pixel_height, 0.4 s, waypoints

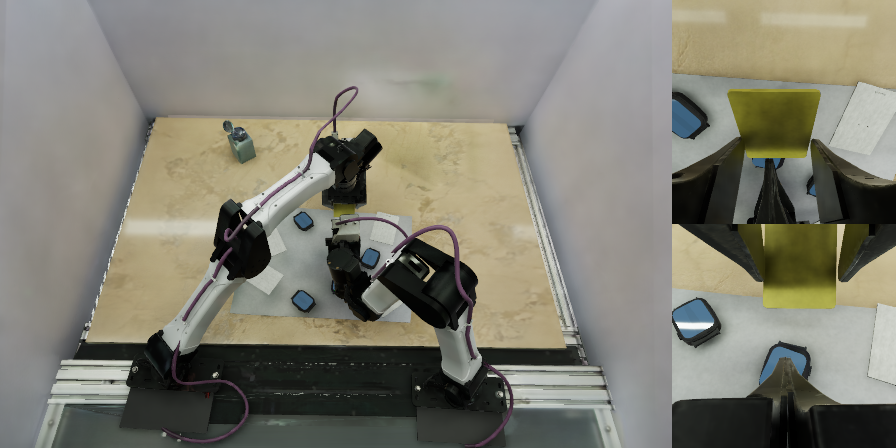R 29 924 506, -7 21 97, 100 1 7, 0. L 36 878 572, 4 92 39, 100 -4 0, 53. Camera 966, 2 86 50, 100 -2 0

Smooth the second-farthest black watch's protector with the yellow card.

R341238031499500498500 L344203089500500500459
